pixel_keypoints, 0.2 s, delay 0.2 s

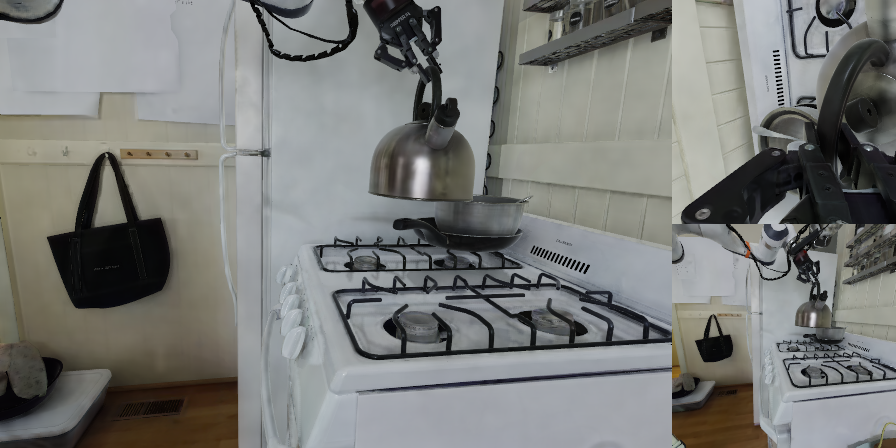R 167 -267 660, 57 81 15, -82 56 9, 19. Camera 251, 4 -98 -17

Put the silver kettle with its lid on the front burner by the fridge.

R507211666545278639536288641
